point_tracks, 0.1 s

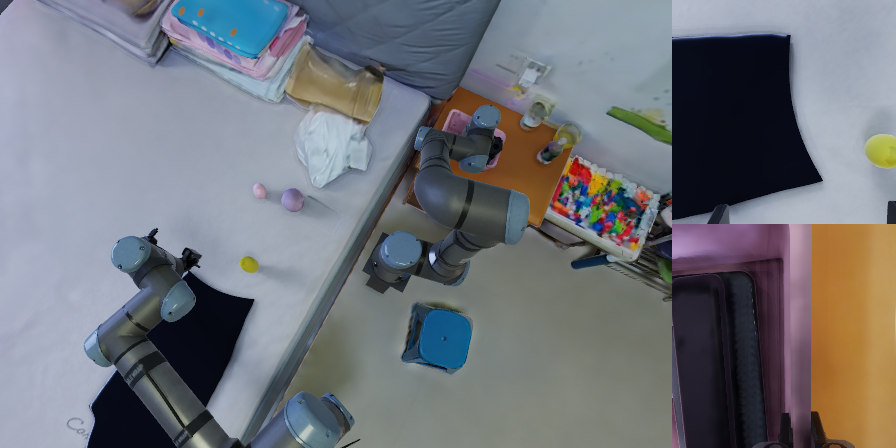R 460 -257 1510, 4 19 98, -48 86 -15, 12. L -413 152 1134, 3 30 95, 58 -78 22, 87. Camera 1445, 0 -27 -96
0: (469.9, 141.6, 1.393)
1: (462.7, 150.6, 1.513)
2: (458.9, 157.9, 1.508)
10: (168.6, 270.7, 1.019)
11: (199.6, 263.3, 1.146)
12: (173.9, 294.8, 1.121)

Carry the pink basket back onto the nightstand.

0: (469.4, 142.3, 1.396)
1: (463.9, 148.1, 1.518)
2: (456.9, 161.6, 1.509)
10: (168.6, 270.8, 1.019)
11: (199.6, 263.3, 1.146)
12: (173.9, 294.9, 1.121)
